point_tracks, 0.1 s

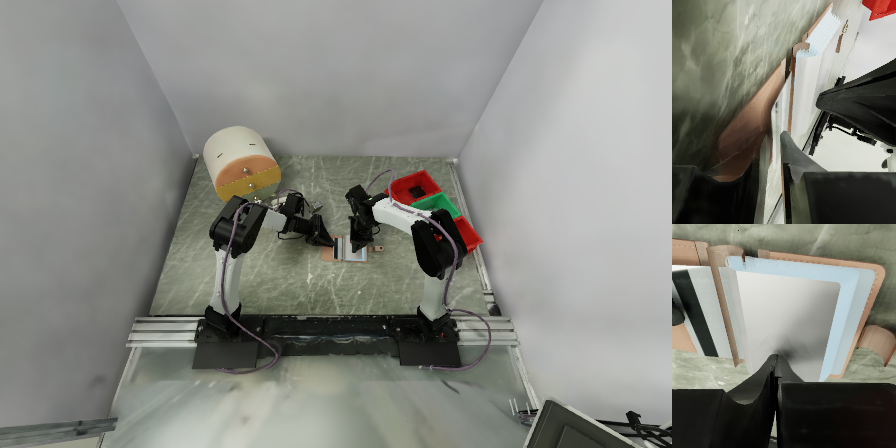R 65 85 1033, -22 44 87, 98 13 18, 0. L -18 68 1062, 89 26 38, 46 -48 -75, 5. Camera 956, 3 -52 -85
0: (364.4, 234.0, 0.928)
1: (351.4, 247.5, 1.031)
2: (356.9, 248.2, 1.035)
10: (300.4, 234.3, 1.017)
11: (332.6, 241.0, 1.052)
12: (329.5, 244.0, 1.071)

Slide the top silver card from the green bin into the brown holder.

0: (364.3, 235.6, 0.935)
1: (352.3, 249.2, 1.038)
2: (357.7, 249.8, 1.041)
10: (301.5, 233.0, 1.016)
11: (333.6, 240.1, 1.052)
12: (330.6, 242.8, 1.070)
